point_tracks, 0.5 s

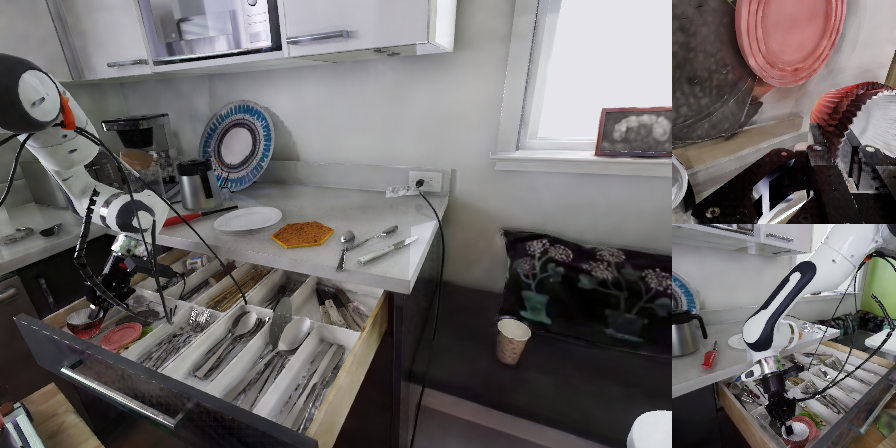R -620 238 855, -35 92 -19, -26 -29 -92, 17. Camera 412, -6 -92 -39
0: (119.8, 271.8, 0.878)
1: (104.1, 315.6, 0.872)
2: (91.0, 315.0, 0.838)

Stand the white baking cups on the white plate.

0: (121.7, 258.8, 0.865)
1: (106.4, 303.6, 0.858)
2: (93.0, 302.4, 0.824)
